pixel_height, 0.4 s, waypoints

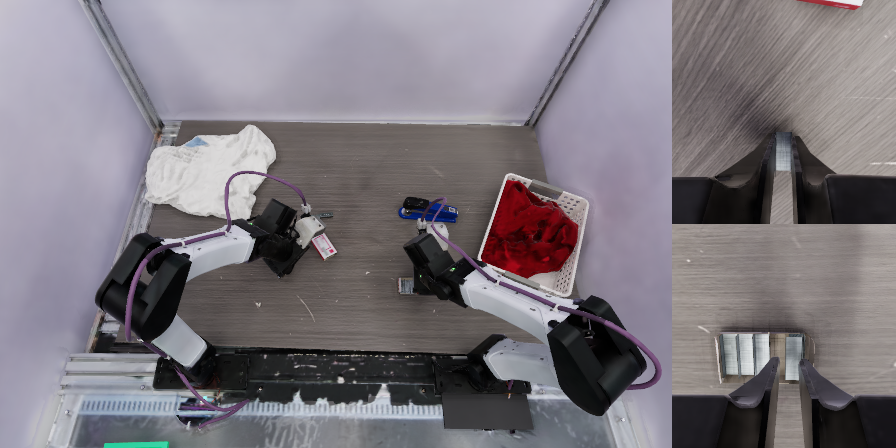R 199 917 373, 1 85 53, 100 0 -2, 16. L -128 931 422, 32 91 26, 64 -1 -77, 11. Camera 948, -1 86 50, 100 1 0

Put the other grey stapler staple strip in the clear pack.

R426277064500500500513 L288266017500500500496
